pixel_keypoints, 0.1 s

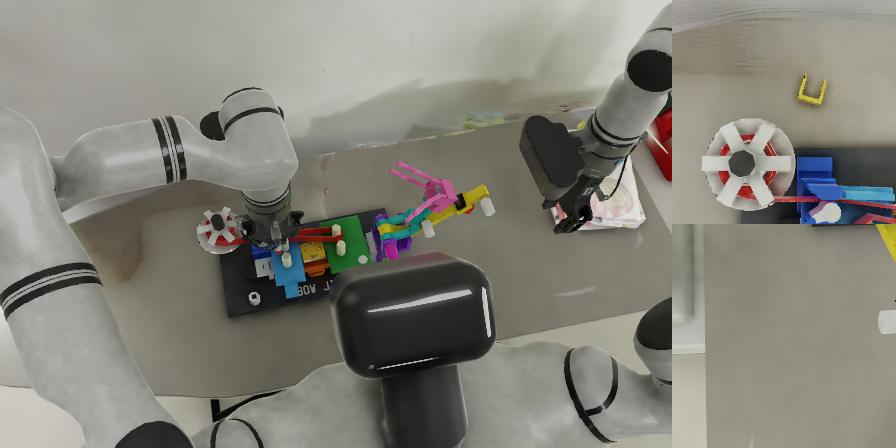R 326 -15 845, 1 48 88, -22 -86 47, 36. L -89 21 846, -4 32 95, 98 -20 11, 13. Camera 870, 0 -48 -88

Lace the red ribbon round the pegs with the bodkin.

R750417500726508501713463499 L442484498453523497440526499
